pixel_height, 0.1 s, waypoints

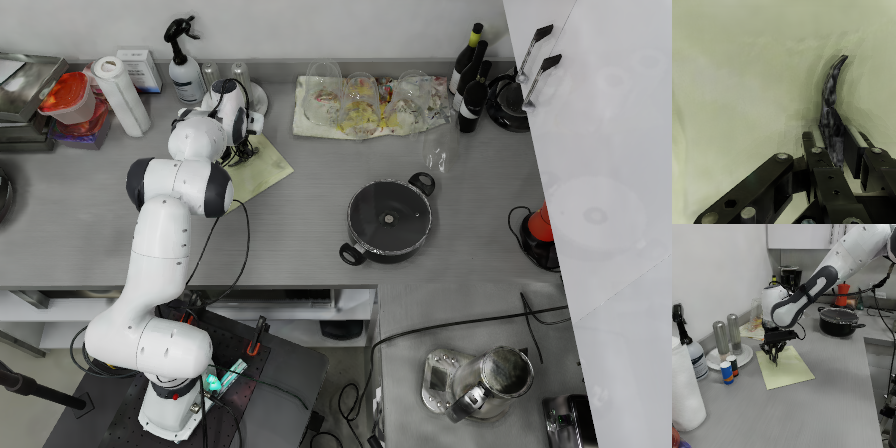R -305 1456 987, -1 100 0, -63 0 77, 19. Camera 1474, 0 89 45, 100 0 0

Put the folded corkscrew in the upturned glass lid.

R244157013500499499481
